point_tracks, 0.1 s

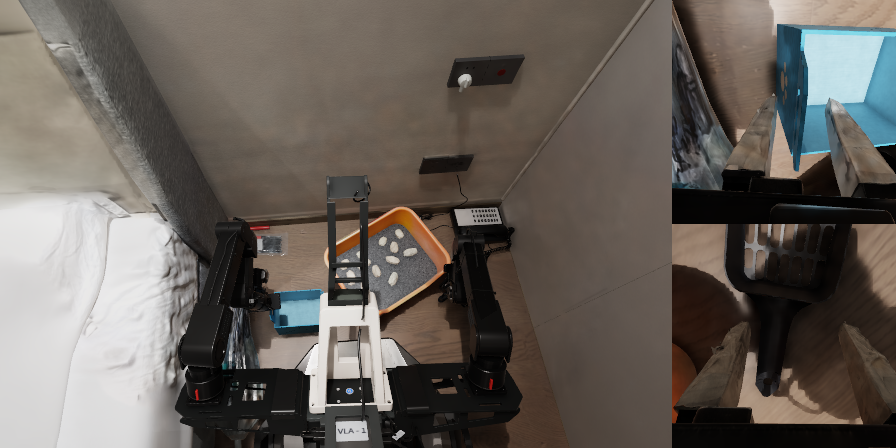R 455 250 1445, 34 13 93, 67 66 -34, 64. L -218 271 1318, 19 25 95, 97 -16 -16, 37. Camera 1447, 0 -45 -89
0: (456.9, 292.2, 1.334)
1: (449.9, 283.3, 1.460)
2: (467.3, 299.5, 1.431)
10: (258.2, 301.5, 1.205)
11: (279.8, 302.8, 1.314)
12: (263.9, 304.8, 1.323)

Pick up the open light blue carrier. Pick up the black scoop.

0: (454.1, 294.5, 1.343)
1: (447.1, 285.4, 1.469)
2: (464.6, 301.5, 1.441)
10: (259.4, 303.0, 1.210)
11: (280.4, 304.1, 1.320)
12: (264.7, 306.1, 1.329)
